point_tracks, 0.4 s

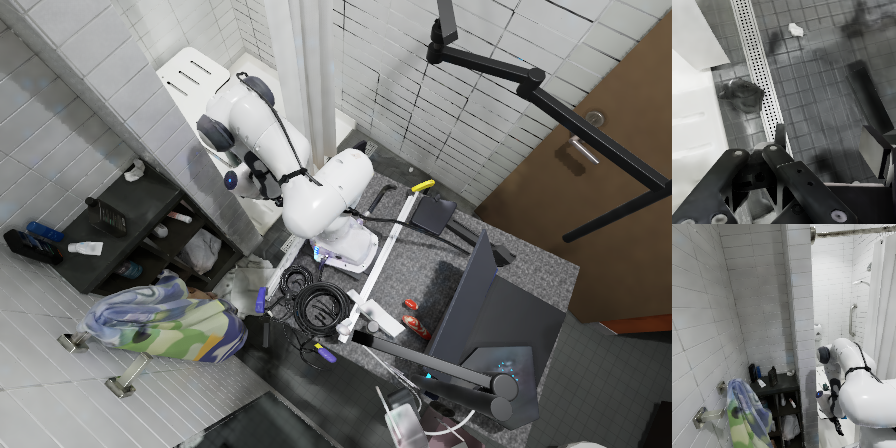R -236 -121 1583, 39 9 92, 60 73 -33, 60. Camera 1267, 0 -33 -94
0: (266.3, 191.5, 1.473)
1: (276.9, 189.9, 1.596)
2: (286.9, 202.9, 1.570)

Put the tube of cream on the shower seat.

0: (261.2, 210.7, 1.423)
1: (267.7, 208.2, 1.549)
2: (284.1, 212.3, 1.525)
